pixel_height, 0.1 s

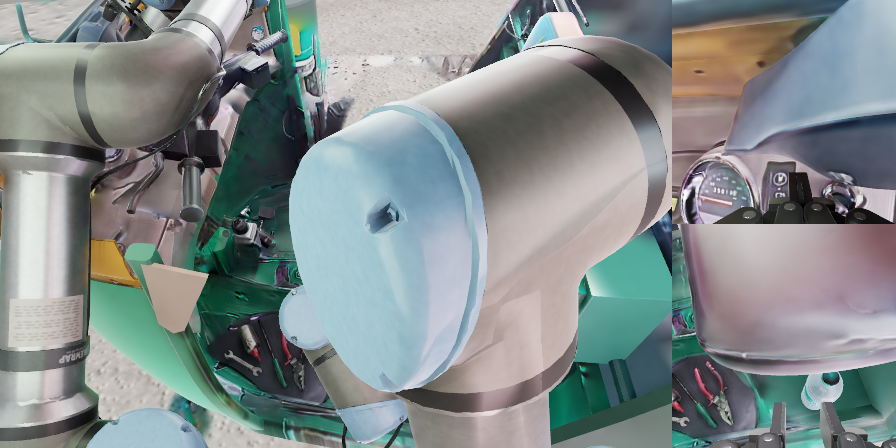R 2 740 452, 19 83 52, 94 0 -35, 26. L -509 524 880, -76 60 -25, -16 21 96, 0. Camera 840, -3 74 67, 100 5 0

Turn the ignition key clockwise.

R356315100500500500499 L103092312497501500500
